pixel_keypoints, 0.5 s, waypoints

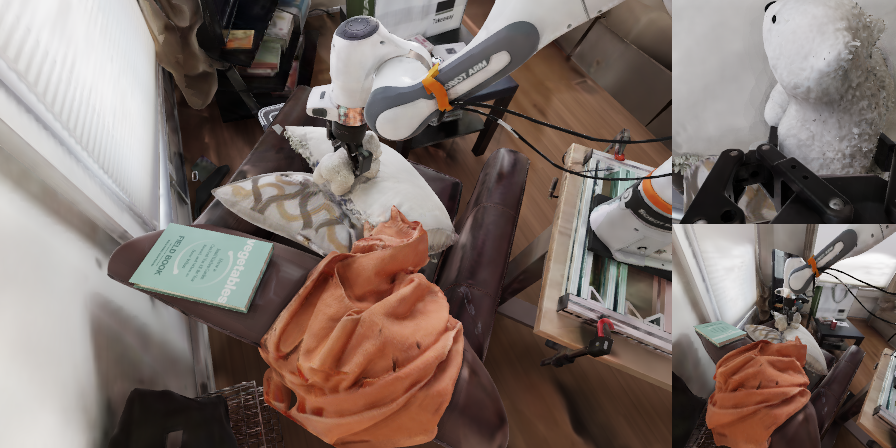R 27 -144 855, -2 49 87, 57 72 -40, 75. Camera 1047, 0 -51 -86

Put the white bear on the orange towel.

R515308391506363397520386413
